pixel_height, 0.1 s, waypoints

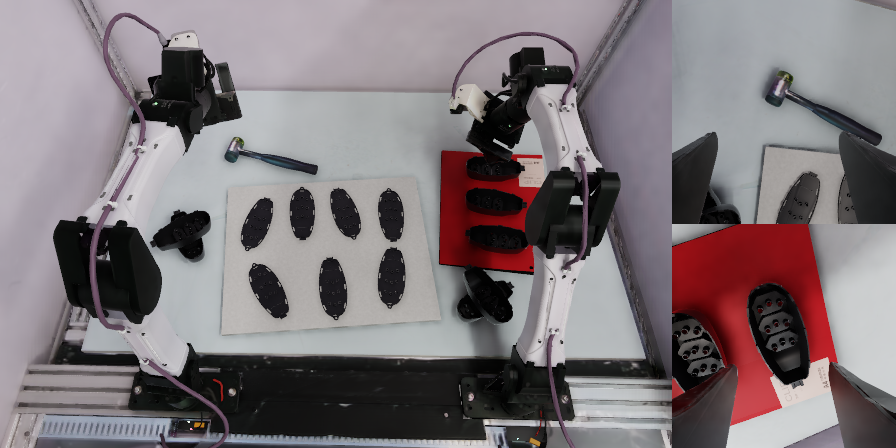R 337 821 657, -26 92 29, 37 -18 91, 68. L -253 704 652, -11 58 81, 98 -9 19, 89. Camera 945, 0 87 49, 100 0 0

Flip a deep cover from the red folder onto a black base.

R503152090497462483499
